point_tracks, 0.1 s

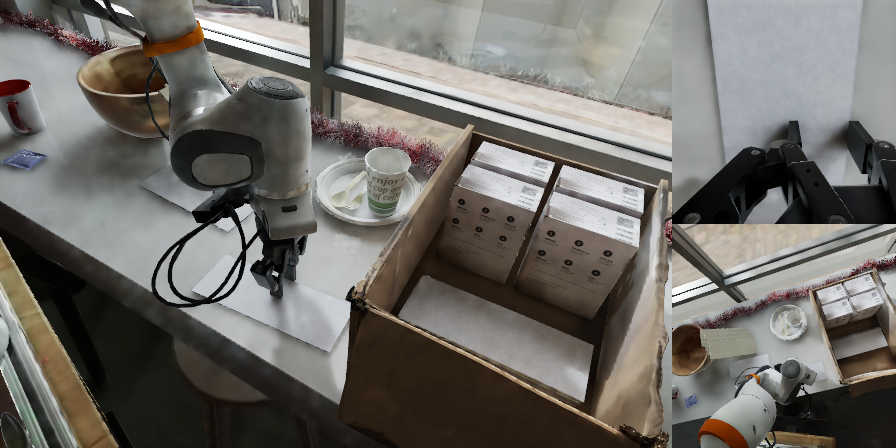R -89 99 761, -5 77 63, 44 -55 71, 40. Camera 603, 2 -74 -68
0: (281.3, 228.2, 0.686)
1: (273.5, 294.9, 0.740)
2: (292.0, 272.0, 0.783)

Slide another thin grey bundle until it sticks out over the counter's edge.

0: (268.1, 242.3, 0.660)
1: (260.6, 310.7, 0.714)
2: (280.2, 286.1, 0.757)
